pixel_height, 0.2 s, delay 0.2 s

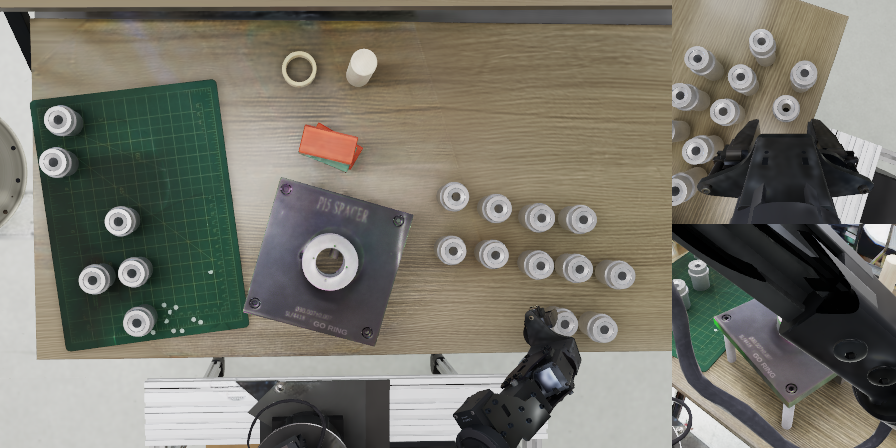R 279 781 -166, 47 87 17, 34 0 -94, 44. Camera 866, 5 100 -5, 100 -5 0

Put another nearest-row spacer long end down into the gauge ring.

R555338074500500499501
